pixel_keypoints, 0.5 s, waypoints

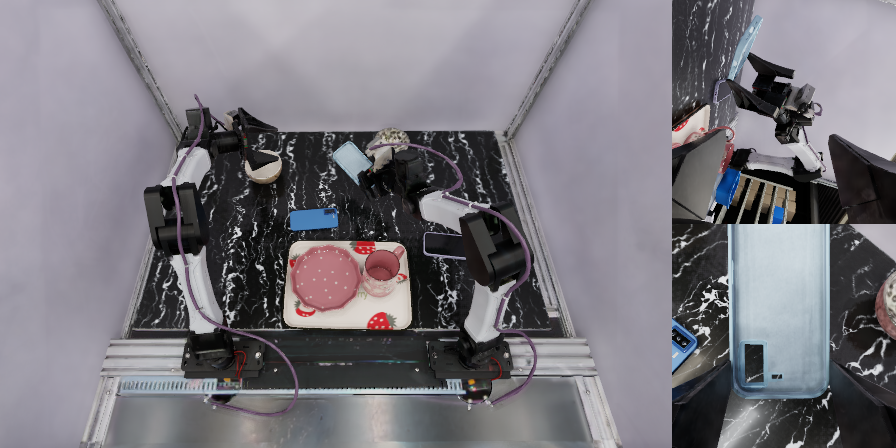R 100 -134 1060, -56 -40 73, 74 -64 21, 75. L -171 -217 989, 92 -22 34, 9 -70 -71, 87. Camera 976, -1 -50 -87

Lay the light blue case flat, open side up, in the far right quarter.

R558473560534468583549459573 L392391503437353500438406506
